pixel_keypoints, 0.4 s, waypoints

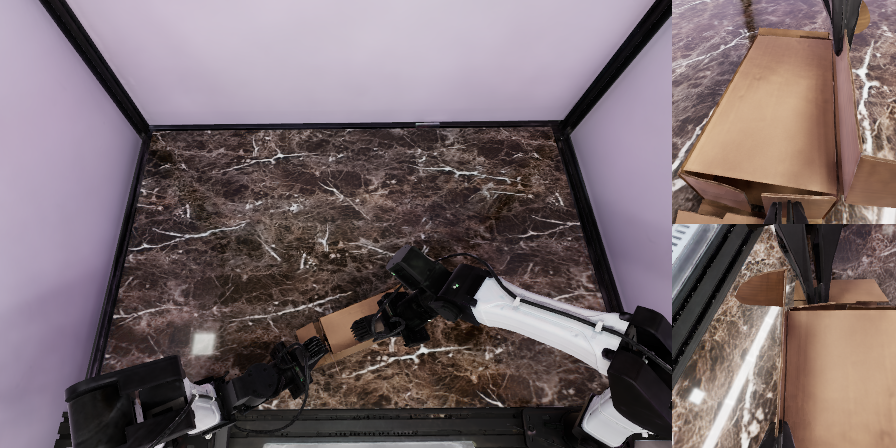R 82 223 796, -57 60 56, -36 -80 48, 2. L -29 260 831, 77 -27 58, 53 77 -35, 2. Camera 908, -1 -42 -91

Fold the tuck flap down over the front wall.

R582626509544676510540664507 L438730496492695492485677495
